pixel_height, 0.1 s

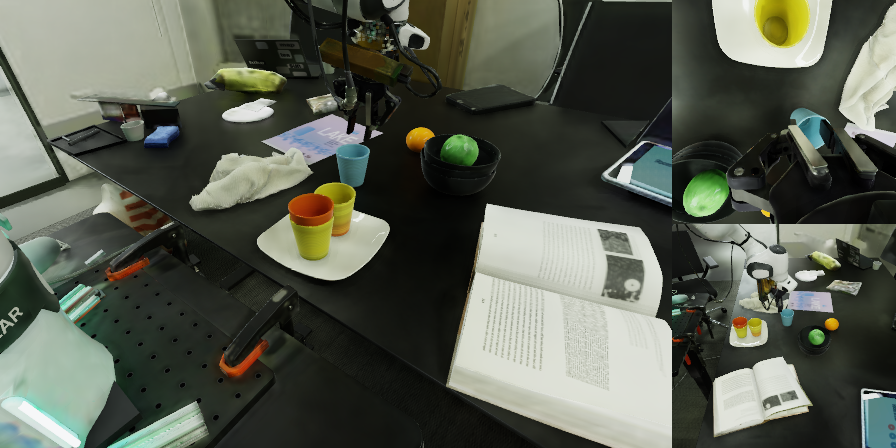R 43 294 730, -14 98 12, -85 -18 49, 36. Camera 452, -1 59 81, 100 1 0

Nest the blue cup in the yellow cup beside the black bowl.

R369138125494501499499
